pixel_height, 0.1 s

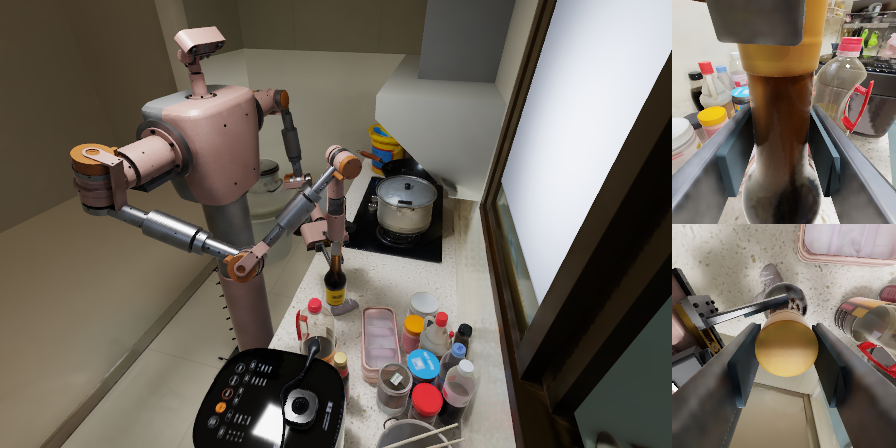R -1 610 770, 0 100 1, 1 1 -100, 33. L -2 667 775, 31 18 -93, -95 -1 -31, 32. Camera 907, 0 56 83, 100 0 0

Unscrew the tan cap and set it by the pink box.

R336247297499450500467 L335260240500500500468
